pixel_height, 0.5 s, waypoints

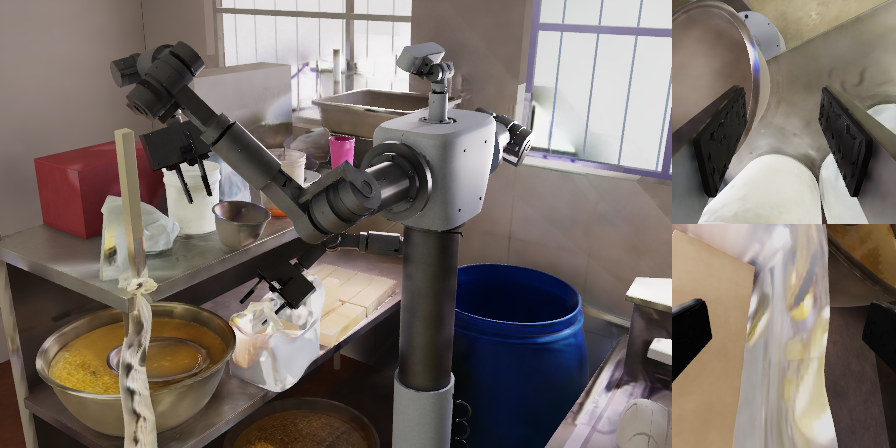R -238 939 1833, -70 59 -39, -71 -54 45, 85. L -324 503 1582, 28 95 -10, -84 19 -51, 41. Camera 1102, 0 34 94, 100 0 0

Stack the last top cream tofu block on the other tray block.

R265316159494499495499 L200196596500500500499
